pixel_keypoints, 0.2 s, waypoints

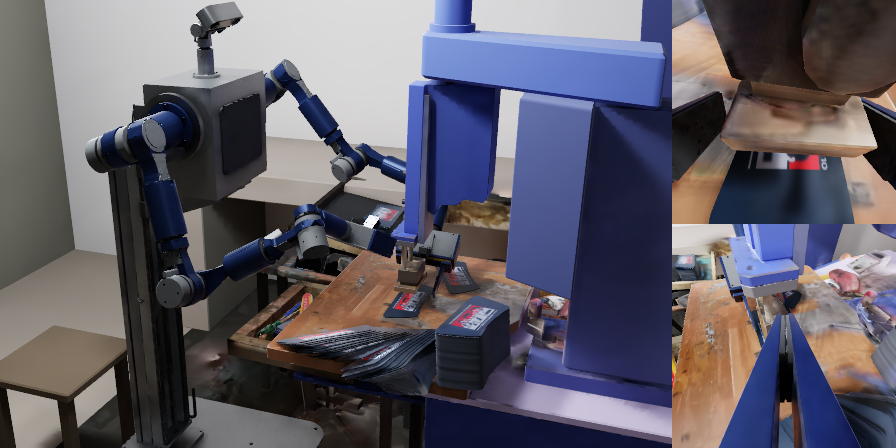R 117 58 1763, 58 25 78, 74 23 -63, 0. L 202 160 1952, -30 77 -57, -95 -16 28, 86. Camera 846, 0 -94 -34

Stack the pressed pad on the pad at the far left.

R522521502547538502554541502 L591541501559591501602604501
